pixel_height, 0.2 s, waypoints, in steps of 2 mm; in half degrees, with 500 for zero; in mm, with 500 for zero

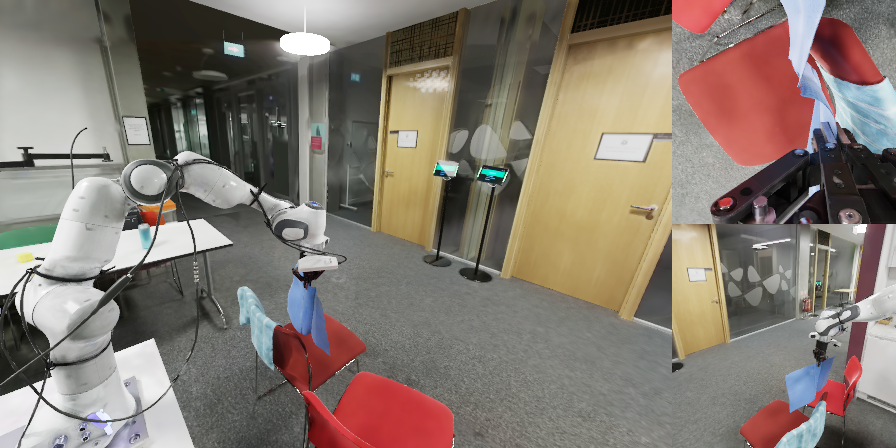R -97 552 927, -10 98 15, -94 -4 -33, 3. Camera 1495, 1 30 95, 100 -3 0

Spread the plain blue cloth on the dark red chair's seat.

R309287470501501496497
